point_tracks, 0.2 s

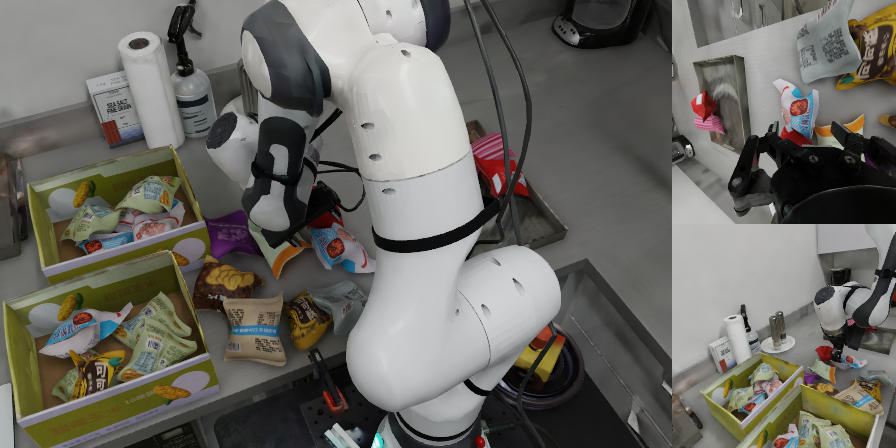R -33 14 1302, 44 48 76, -82 56 12, 87. Camera 1103, -1 -65 -76
0: (288.6, 200.4, 1.211)
1: (341.5, 215.8, 1.296)
2: (296.7, 246.7, 1.309)

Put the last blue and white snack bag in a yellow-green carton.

0: (287.9, 200.6, 1.215)
1: (340.8, 215.5, 1.300)
2: (296.3, 246.4, 1.313)
